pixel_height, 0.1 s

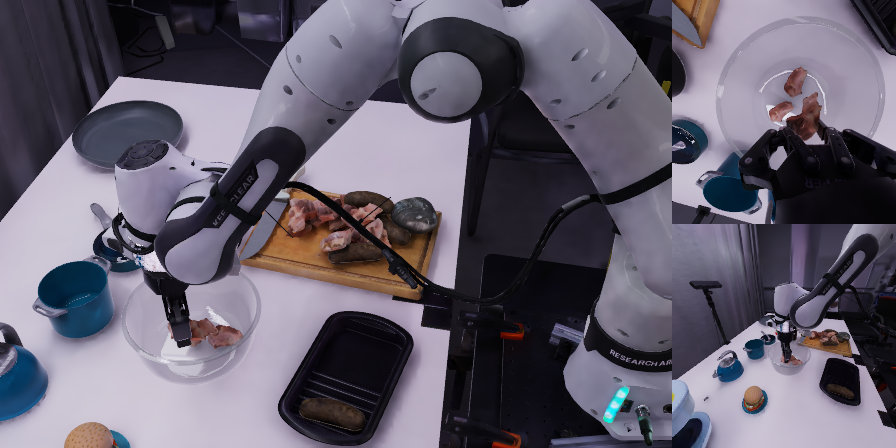R -249 900 770, 1 100 -1, 31 -1 -95, 46. Camera 970, 0 66 75, 100 0 0

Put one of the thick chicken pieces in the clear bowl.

R179341041501499500460
